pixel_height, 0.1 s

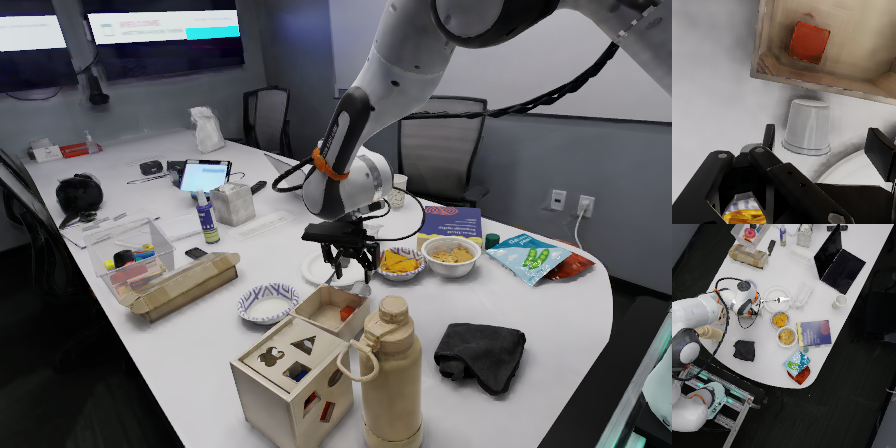R -4 516 777, 4 100 -1, -90 4 44, 71. Camera 592, -4 43 90, 100 9 0

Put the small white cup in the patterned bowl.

R355275078502506504501
